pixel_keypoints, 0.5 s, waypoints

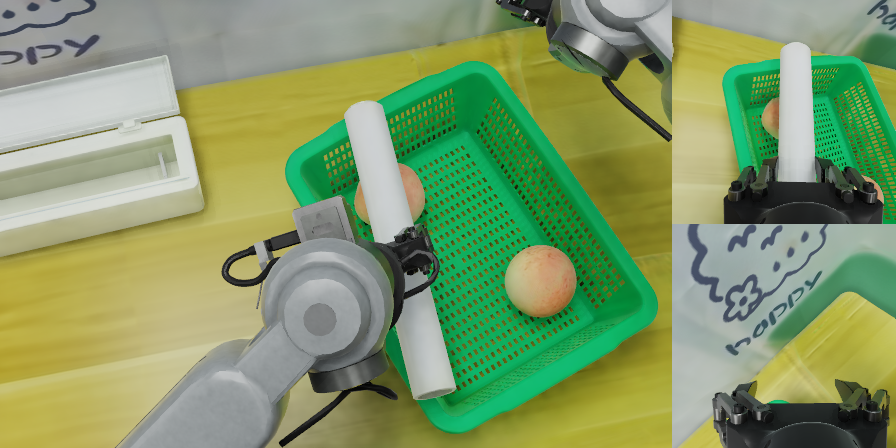R 219 -201 1034, 1 -12 99, 85 52 5, 89. L 58 18 989, 20 -17 97, 92 -31 -24, 41. Camera 1091, 0 -37 -93

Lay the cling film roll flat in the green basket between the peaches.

R737196500664167500756255500 L623508528651490530613493523
